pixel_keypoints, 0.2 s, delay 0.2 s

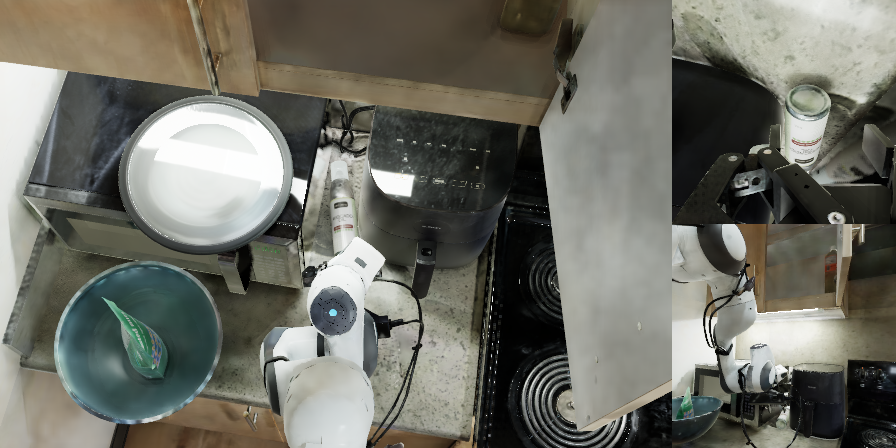R 16 76 1515, 6 -15 99, -99 12 8, 66. Camera 1532, 0 -39 -92

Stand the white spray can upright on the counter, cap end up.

R505576509532550508484559508
